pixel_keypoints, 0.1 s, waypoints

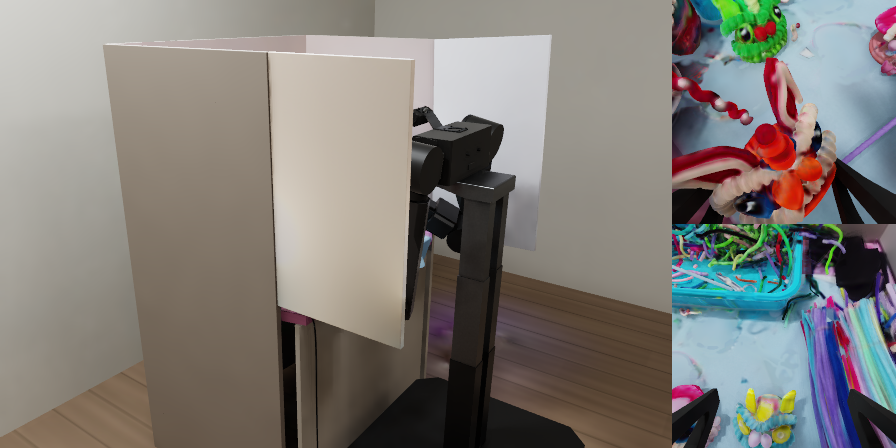R 62 -54 2086, -60 48 64, 58 -28 76, 98. L -119 134 1810, -18 42 89, 97 -8 23, 73. Camera 798, 0 -94 -34

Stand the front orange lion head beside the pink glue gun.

R539451500507485498528471502 L466543500474564500448569501
